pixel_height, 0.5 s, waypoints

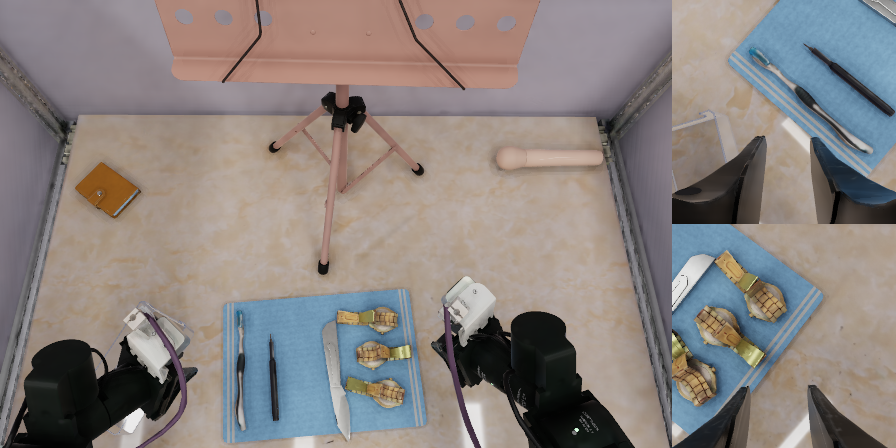R 156 762 139, -55 58 60, 74 0 68, 38. L -221 754 101, 55 59 59, 74 -1 -67, 28. Camera 929, 0 92 38, 100 1 0

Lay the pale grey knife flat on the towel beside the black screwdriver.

R445336164499501499501 L183362175500499501501
